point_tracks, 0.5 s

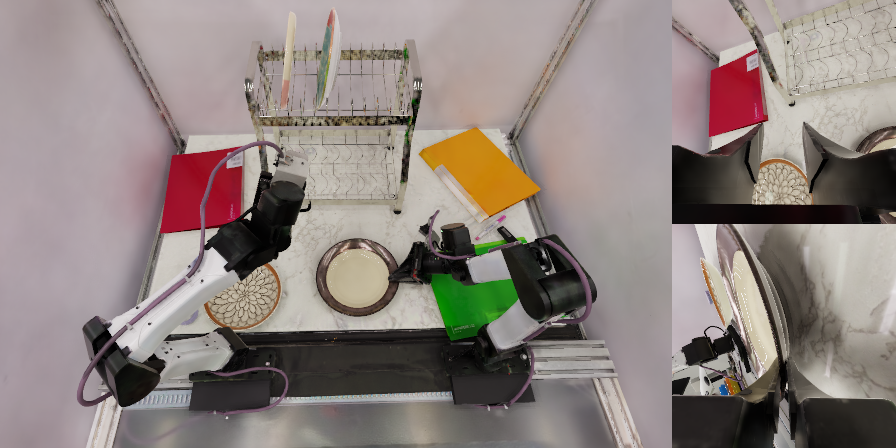R 156 139 1005, -80 8 59, 56 46 69, 6. L -130 -64 817, -7 -62 78, 95 20 24, 39. Camera 970, -1 -52 -85
0: (437.5, 276.0, 0.934)
1: (392.3, 274.1, 0.996)
2: (396.6, 277.6, 1.014)
10: (272.7, 229.6, 0.723)
11: (289.4, 197.7, 0.824)
12: (262.8, 191.7, 0.809)

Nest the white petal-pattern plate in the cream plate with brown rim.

0: (437.7, 274.7, 0.927)
1: (391.2, 273.8, 0.983)
2: (394.2, 276.6, 0.997)
10: (279.5, 262.4, 0.759)
11: (286.0, 240.0, 0.875)
12: (262.3, 232.0, 0.853)
